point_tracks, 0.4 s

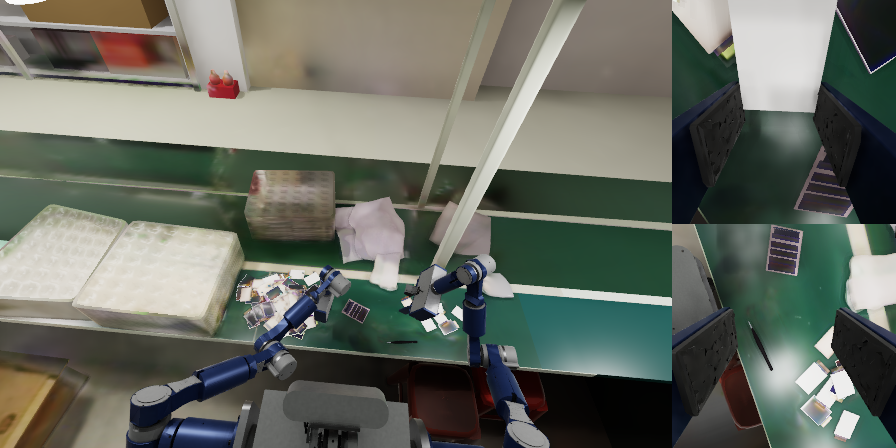R 237 264 1063, -31 44 84, 38 -75 54, 58. L -39 355 1258, -3 65 76, 27 -73 63, 43. Camera 1227, 3 -65 -76
0: (426.2, 293.3, 0.962)
1: (403.4, 313.0, 1.042)
2: (409.5, 292.4, 1.084)
10: (326.3, 299.0, 1.167)
11: (328.5, 306.1, 1.278)
12: (323.8, 320.4, 1.239)

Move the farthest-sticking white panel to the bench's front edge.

0: (426.3, 293.3, 0.962)
1: (403.5, 312.8, 1.042)
2: (409.5, 292.5, 1.083)
10: (326.4, 304.8, 1.158)
11: (330.1, 315.2, 1.260)
12: (321.6, 324.6, 1.232)
